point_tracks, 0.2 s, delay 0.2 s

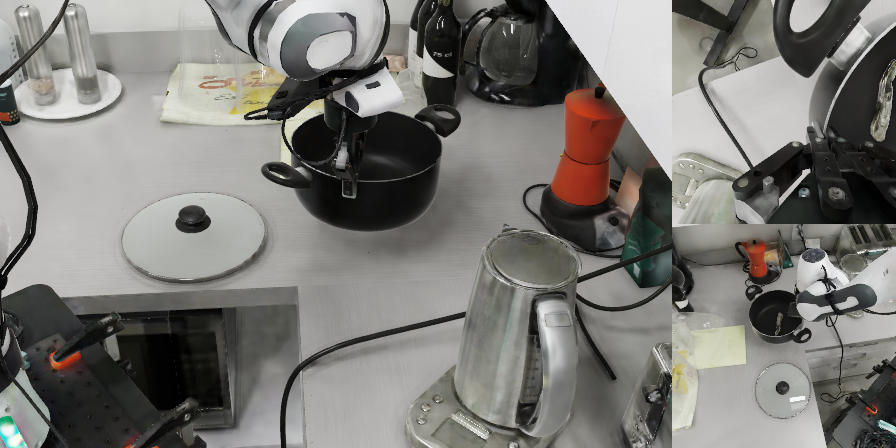R 21 -52 1289, 0 80 60, 26 -57 78, 4. Camera 911, 0 -80 -60
0: (351.4, 117.9, 1.217)
1: (348.2, 193.3, 1.280)
2: (352.2, 184.4, 1.298)

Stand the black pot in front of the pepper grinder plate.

0: (349.3, 114.0, 1.214)
1: (347.0, 188.9, 1.278)
2: (350.5, 181.6, 1.293)
